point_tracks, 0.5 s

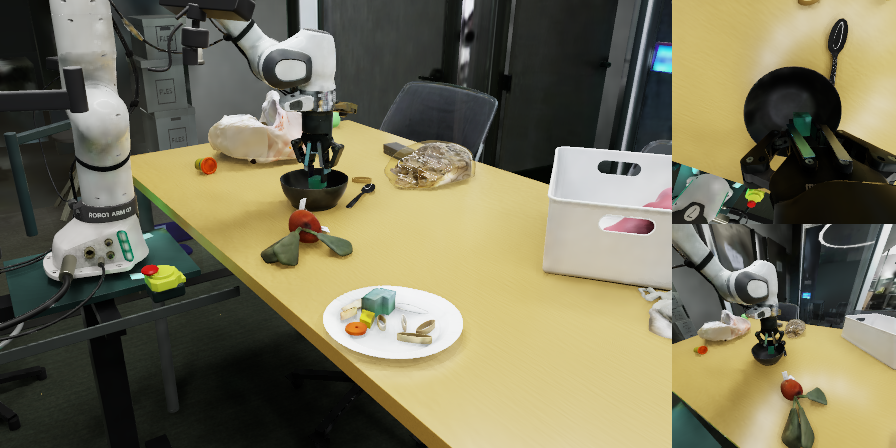R -45 -116 1463, -1 93 38, 88 18 -43, 29. Camera 540, -1 -92 -39
0: (317.4, 128.8, 1.418)
1: (308.9, 175.5, 1.474)
2: (326.4, 178.5, 1.452)

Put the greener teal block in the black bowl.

0: (321.7, 144.2, 1.434)
1: (319.0, 190.5, 1.485)
2: (326.1, 191.8, 1.476)
